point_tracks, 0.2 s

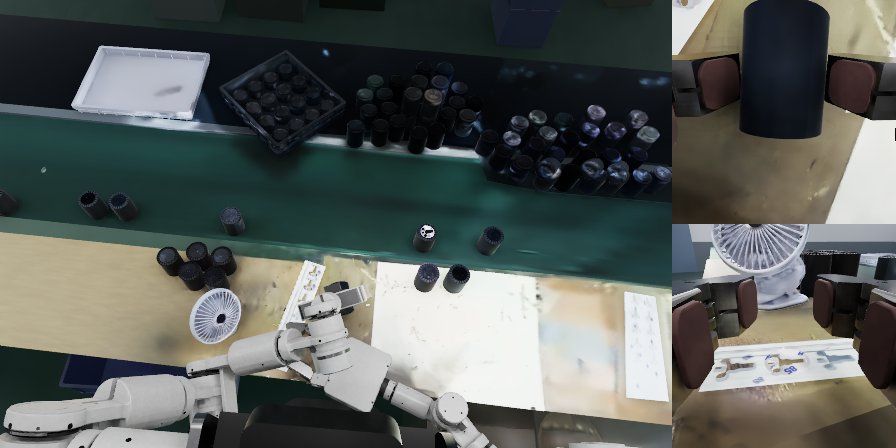R -139 305 1218, -90 -37 25, 44 -76 47, 55. L 17 213 1316, 9 12 99, 96 -27 -6, 37. Camera 1278, 1 -48 -88
0: (323.9, 358.4, 1.188)
1: (276.7, 351.2, 1.201)
2: (290.8, 326.3, 1.236)
10: (338.1, 300.1, 1.197)
11: (351.4, 295.6, 1.314)
12: (332.2, 300.8, 1.318)

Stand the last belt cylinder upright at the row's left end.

0: (323.9, 358.5, 1.188)
1: (276.7, 351.1, 1.201)
2: (290.7, 326.4, 1.236)
10: (338.4, 299.3, 1.195)
11: (349.6, 295.3, 1.313)
12: (334.2, 299.5, 1.315)
